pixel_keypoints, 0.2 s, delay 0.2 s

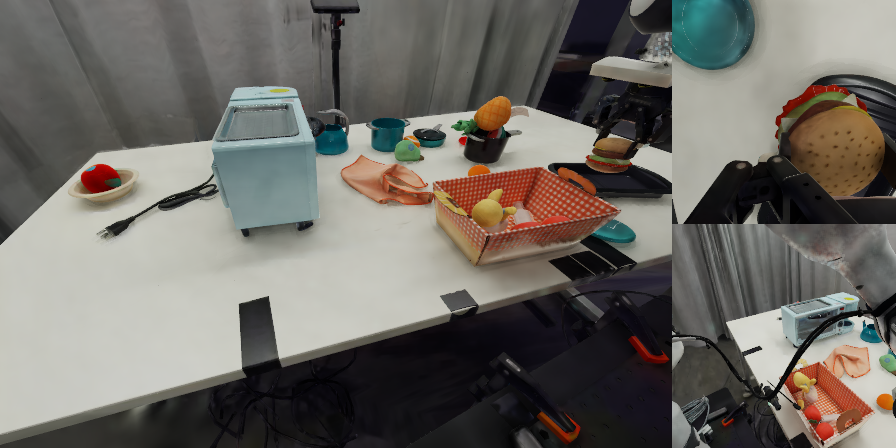R 614 -166 605, 3 78 62, -24 -60 76, 63. Camera 382, -2 -79 -61

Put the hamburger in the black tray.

R792322604770405618752394565
